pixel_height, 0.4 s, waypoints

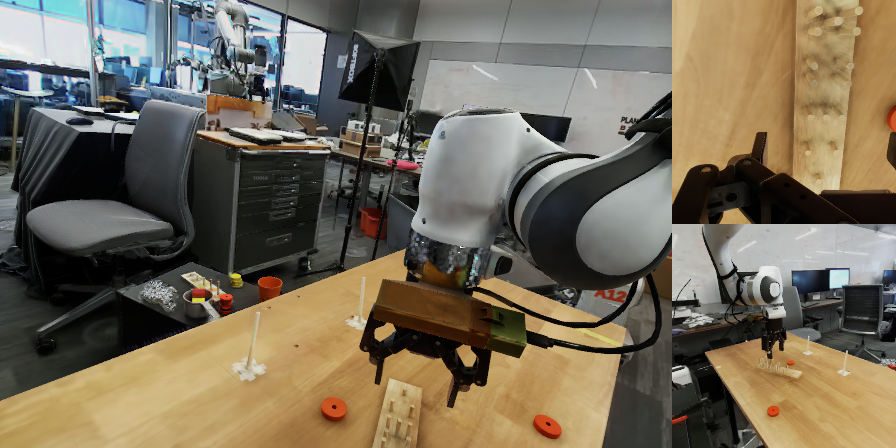R 145 333 386, 1 100 0, -96 1 29, 84. Camera 419, 4 31 95, 99 -14 0

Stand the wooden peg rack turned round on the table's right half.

R399426034500500500501
